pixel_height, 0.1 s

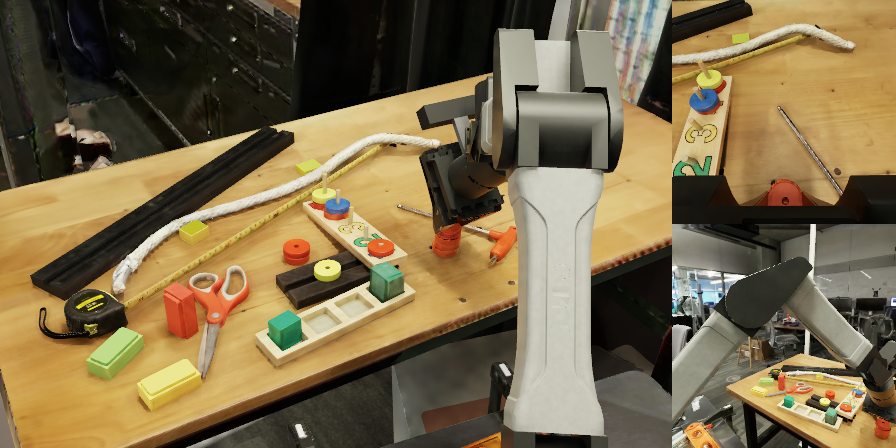R 157 623 906, -29 71 65, 91 0 41, 33. Camera 669, 0 57 83, 100 0 0

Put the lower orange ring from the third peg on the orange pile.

R449223049501500500495
